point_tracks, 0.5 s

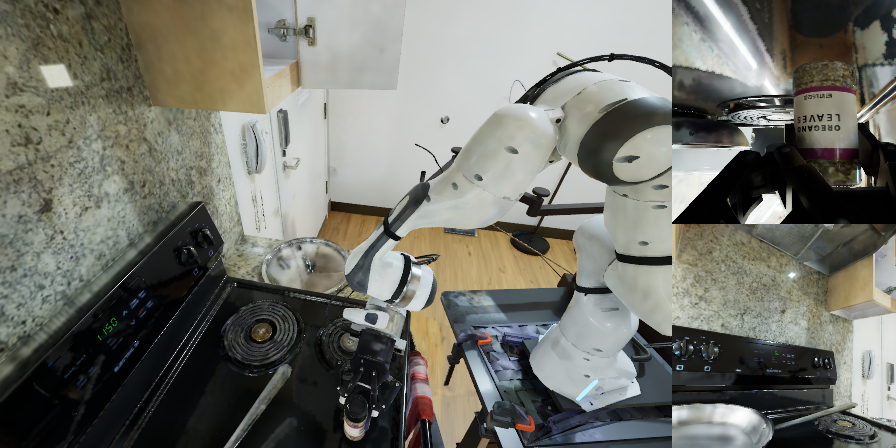R 38 382 641, -32 88 -35, 93 22 -30, 45. Camera 757, 0 -81 -59
0: (372.5, 356.0, 0.683)
1: (339.9, 412.0, 0.650)
2: (371.4, 425.1, 0.631)

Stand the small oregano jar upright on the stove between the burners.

0: (367.5, 361.3, 0.694)
1: (344.3, 420.4, 0.656)
2: (356.4, 425.6, 0.648)
